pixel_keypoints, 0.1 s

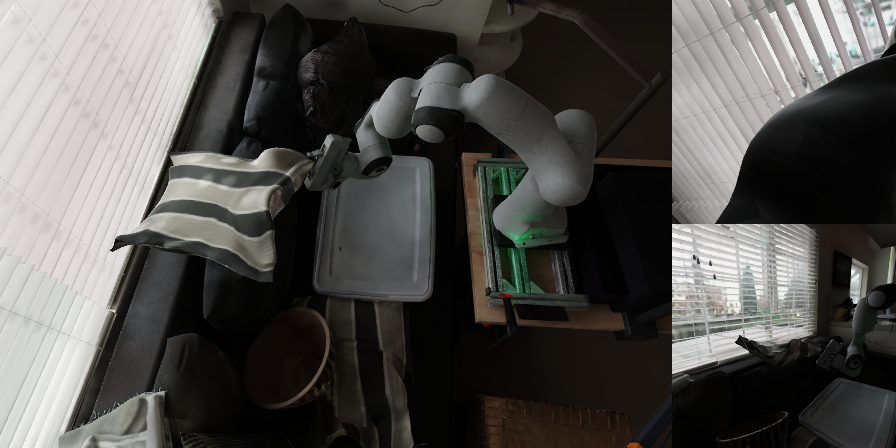R -87 -189 1315, -80 2 -60, -42 71 57, 35. Camera 1547, -1 -45 -89

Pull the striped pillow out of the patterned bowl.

R503412500476393496467421504
